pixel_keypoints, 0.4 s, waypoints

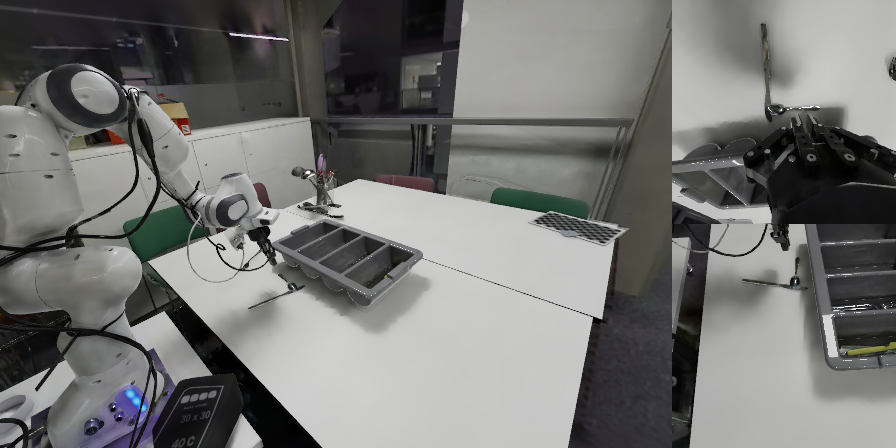R -228 135 1037, 25 83 50, -55 -30 78, 15. Camera 650, -7 -90 -42

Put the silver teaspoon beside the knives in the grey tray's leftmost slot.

R429541526451573532446565539
